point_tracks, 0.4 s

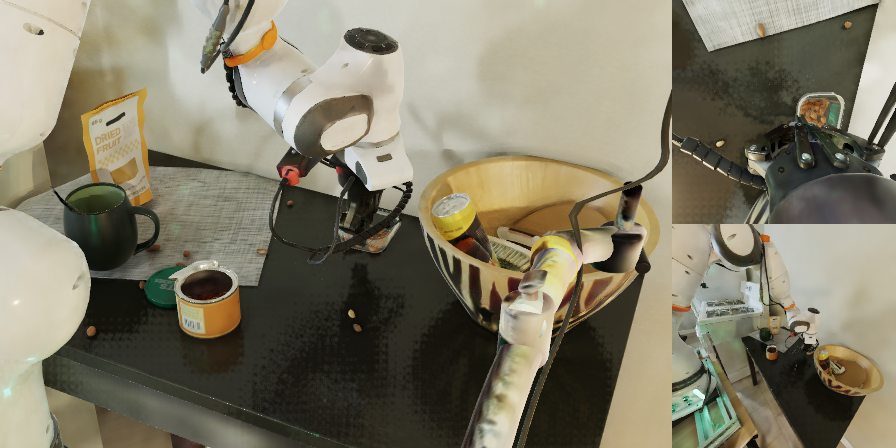R 37 19 1312, -3 71 70, 40 -64 66, 3. Camera 761, 0 -84 -54
0: (364.3, 176.7, 1.228)
1: (357.6, 241.7, 1.304)
2: (363.4, 231.9, 1.319)

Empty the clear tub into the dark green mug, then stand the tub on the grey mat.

0: (363.5, 154.9, 1.210)
1: (356.7, 221.7, 1.287)
2: (361.3, 213.1, 1.301)
